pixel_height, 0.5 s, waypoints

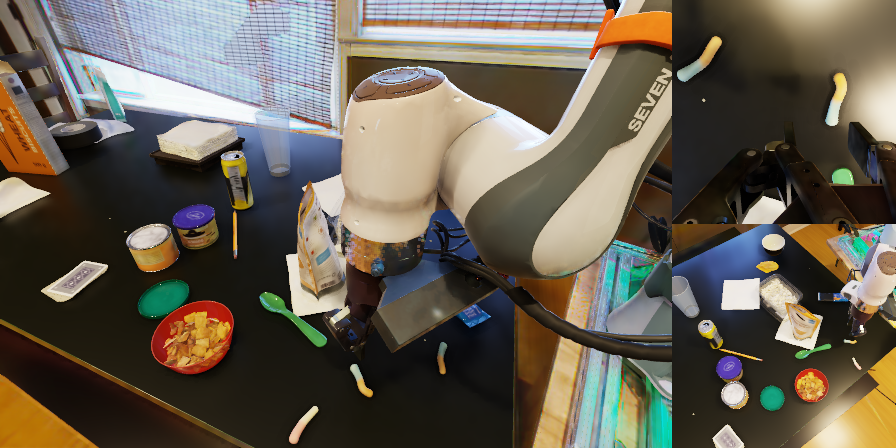R 38 408 277, -3 100 0, -85 -2 -53, 44. Camera 479, -2 59 80, 100 3 0

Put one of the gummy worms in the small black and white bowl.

R368367041499507497501
